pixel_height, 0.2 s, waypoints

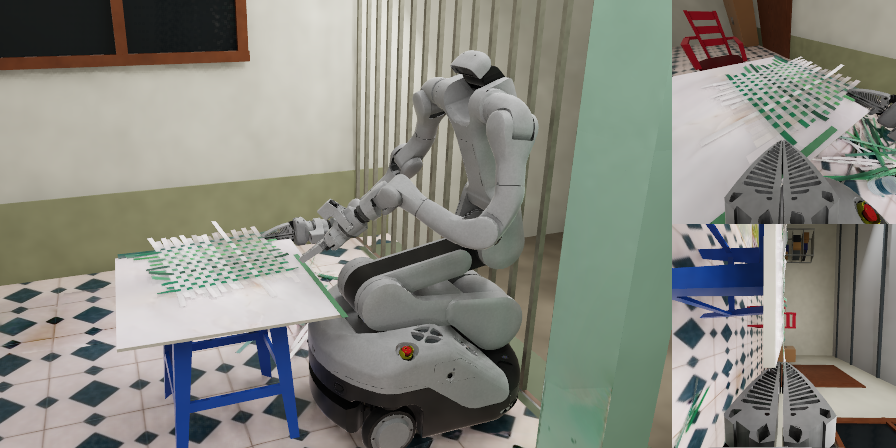R -257 831 2138, -92 0 -39, 0 -100 0, 3. L -101 783 1831, -72 67 20, 26 -1 96, 0. Camera 835, 0 34 94, 100 0 0

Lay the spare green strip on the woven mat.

R265234016499500500497 L306259064498515499515
